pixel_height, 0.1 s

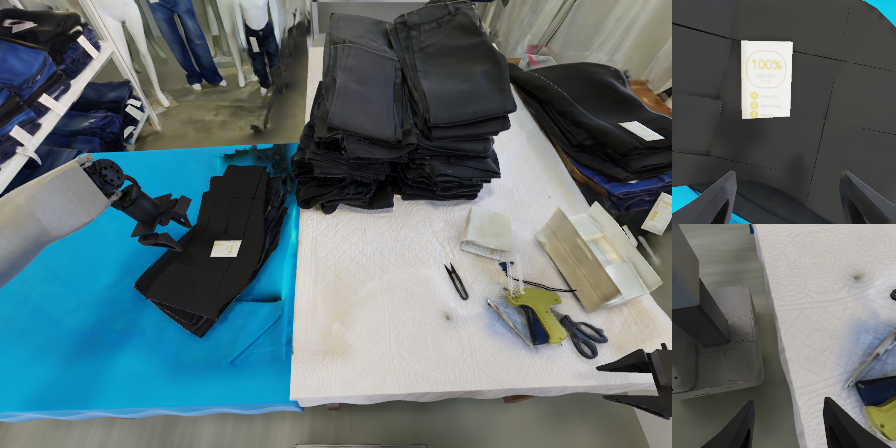R 448 619 97, -71 70 13, 18 0 98, 41. L -372 651 420, 40 91 -5, -10 -1 -99, 63. Base. Head 0 55. Camera 775, -1 82 57, 100 2 0

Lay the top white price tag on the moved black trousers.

R608383156500500500501 L160235153500499501501 B500500500 E500501
